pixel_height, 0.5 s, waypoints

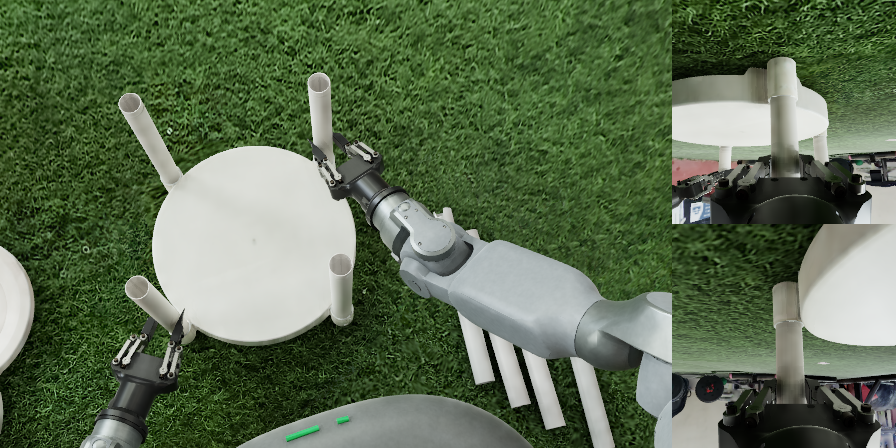R -25 1138 511, -54 37 76, -81 0 -58, 28. L -235 1139 239, 22 38 90, -97 0 24, 28. Camera 1248, 0 95 31, 100 0 0

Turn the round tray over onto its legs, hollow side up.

R325134133500493500472 L169306133500502500472
